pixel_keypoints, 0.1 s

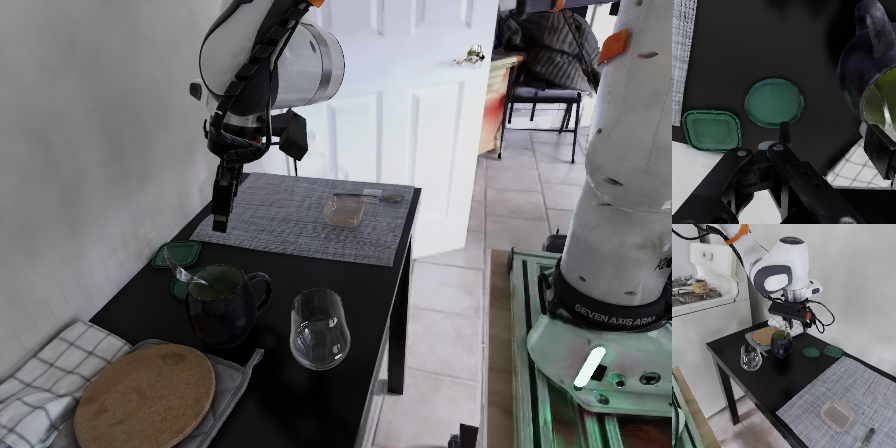R -181 -12 719, -25 83 49, 5 52 -85, 58. Camera 542, -5 -84 -54

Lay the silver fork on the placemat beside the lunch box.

R397399435382480444375524443
